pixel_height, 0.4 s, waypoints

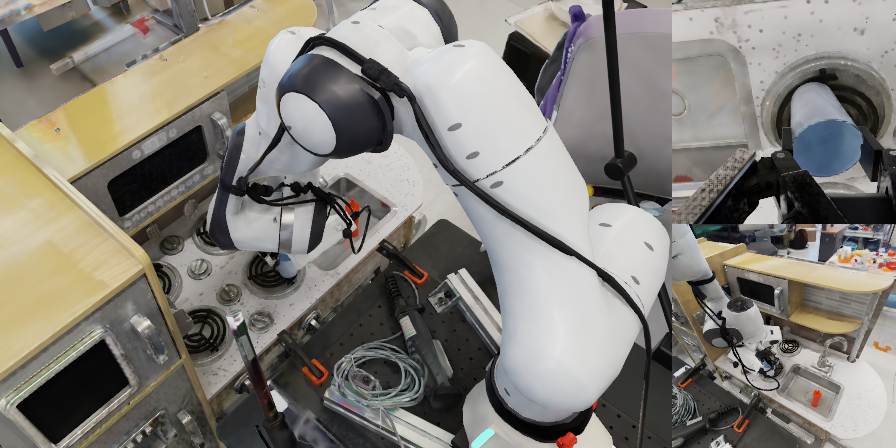R -102 995 729, -11 99 13, -73 1 -69, 48. Camera 1077, 0 78 63, 100 0 0

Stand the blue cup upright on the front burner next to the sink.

R285254078500502501460
